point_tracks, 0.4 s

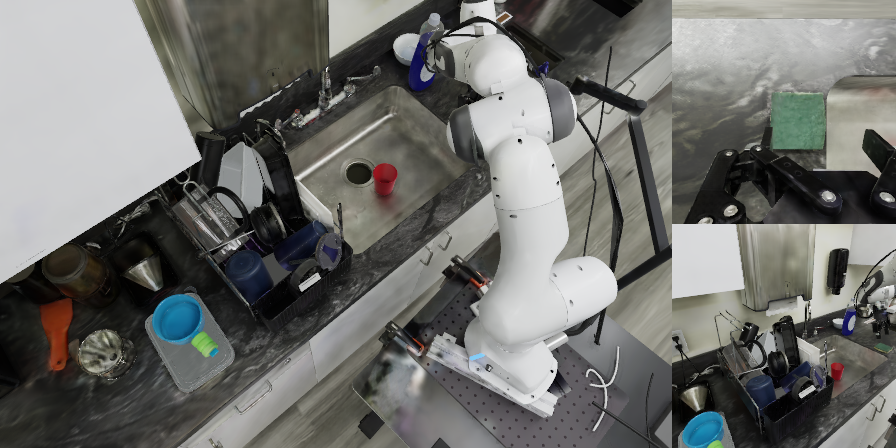R 422 -318 1429, 24 67 71, -78 57 -27, 88. Camera 1367, 0 -45 -89
0: (478.7, 79.5, 1.344)
1: (492.7, 106.2, 1.444)
2: (467.0, 124.8, 1.414)

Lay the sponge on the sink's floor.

0: (478.9, 79.4, 1.364)
1: (491.7, 105.9, 1.465)
2: (466.3, 123.9, 1.435)
